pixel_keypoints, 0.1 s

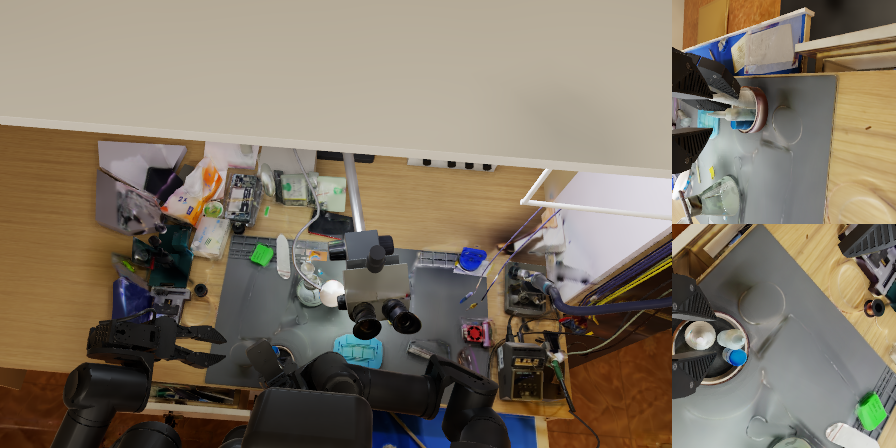R -142 336 1190, -29 3 96, 82 -51 26, 31. L -255 271 1110, 68 30 67, -3 -90 43, 28. Camera 1275, 2 -43 -90

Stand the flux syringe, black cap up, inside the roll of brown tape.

R449737500429727499449705501 L333674500384668501382705499
